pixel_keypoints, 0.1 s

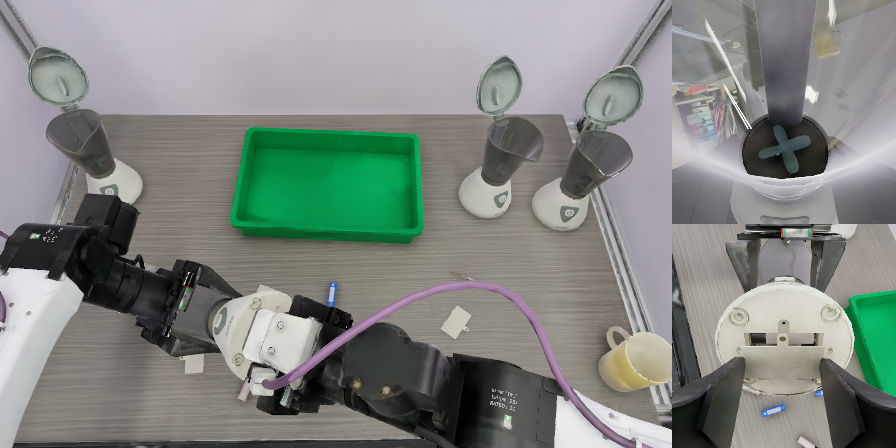R -64 134 534, -84 -17 51, 31 -93 21, 56. L -140 128 626, 72 38 59, 31 -92 21, 61. Camera 850, 1 -50 -86

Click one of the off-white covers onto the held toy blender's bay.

R538730499438701508449655492 L307606500400623493389667507
